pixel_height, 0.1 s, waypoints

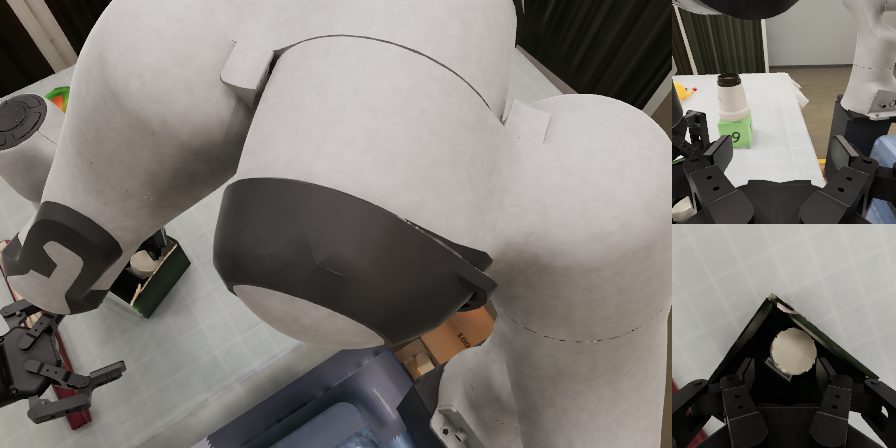R -306 754 312, 0 100 0, 99 0 15, 56. L -274 645 167, 86 26 45, 46 0 -89, 85. Camera 826, -1 90 43, 100 1 0

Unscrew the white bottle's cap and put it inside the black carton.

R124245104501500500500 L107333181500500500499
